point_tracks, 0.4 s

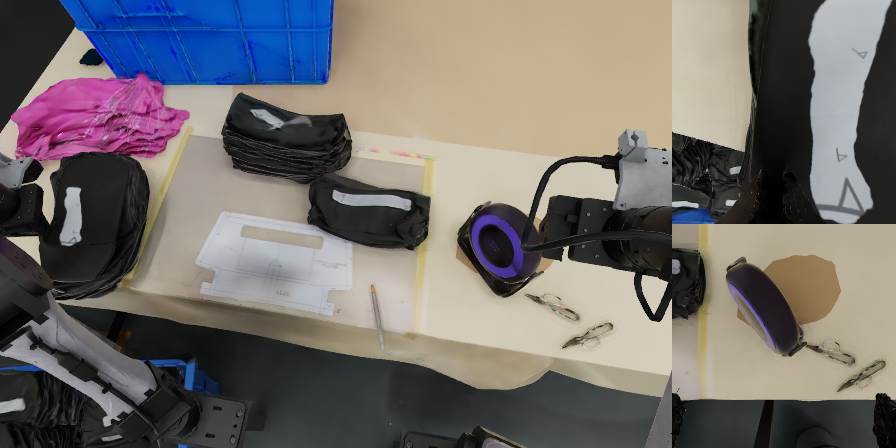R 298 15 498, 8 1 100, 98 16 -8, 94. L -506 9 720, 5 39 92, 98 -19 3, 9. Camera 752, 0 -44 -90
0: (653.3, 238.6, 0.379)
1: (536.5, 228.5, 0.503)
2: (635.0, 244.0, 0.494)
10: (-14.8, 198.0, 0.610)
11: (50.9, 227.7, 0.720)
12: (34.3, 231.0, 0.719)

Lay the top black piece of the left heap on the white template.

10: (-3.9, 167.1, 0.538)
11: (56.9, 205.0, 0.650)
12: (43.3, 206.9, 0.648)
